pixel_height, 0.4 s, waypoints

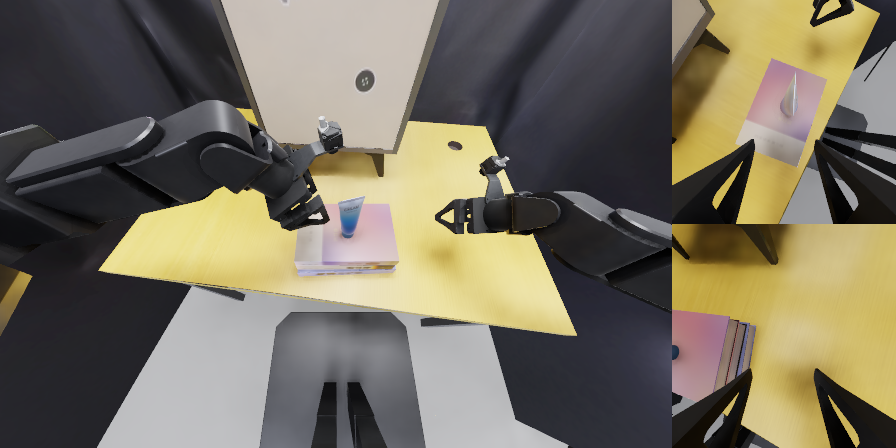R 267 366 229, -27 84 48, 96 21 17, 70. L -34 274 198, 49 85 16, 35 -3 -93, 69. Base. Camera 503, 0 87 50, 100 0 0

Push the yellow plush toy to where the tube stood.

R452217137500500500501 L256192239492455505501 B500500500
